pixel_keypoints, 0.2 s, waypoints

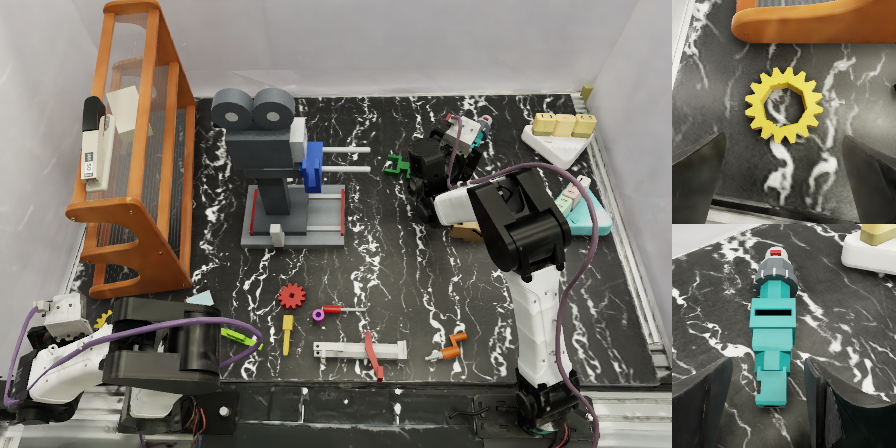R 268 -152 1099, 57 -60 56, 81 50 -30, 55. L -421 206 907, -11 -46 88, 99 -14 5, 87. Camera 921, -4 -52 -85

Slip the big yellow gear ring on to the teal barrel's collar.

R598441521607384521640408519 L245746500299664500235678500
